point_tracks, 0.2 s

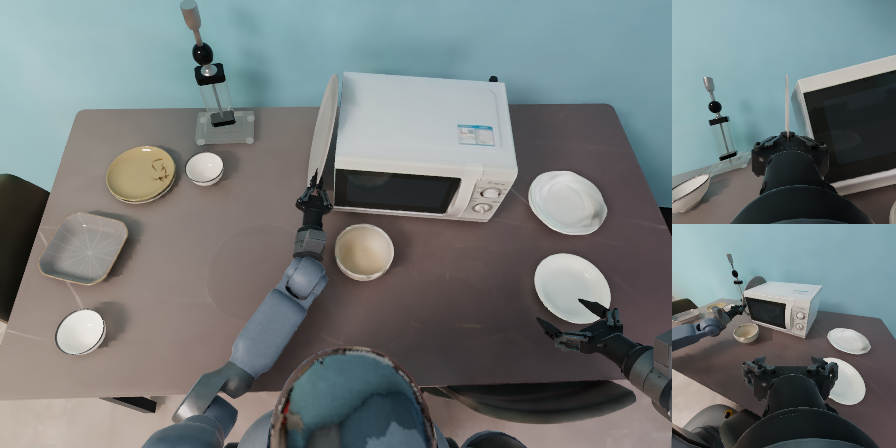R 449 172 907, -34 -35 87, 92 -31 24, 103. L -48 -139 1179, 7 -90 43, 96 18 20, 4. Camera 1121, 2 -48 -87
0: (609.2, 342.9, 0.802)
1: (532.6, 319.7, 0.892)
2: (581.4, 298.0, 0.922)
10: (313.4, 211.7, 1.128)
11: (322.2, 172.2, 1.182)
12: (313.4, 170.3, 1.177)

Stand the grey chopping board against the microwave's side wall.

10: (316.8, 212.5, 1.131)
11: (325.4, 172.9, 1.184)
12: (318.0, 171.3, 1.180)
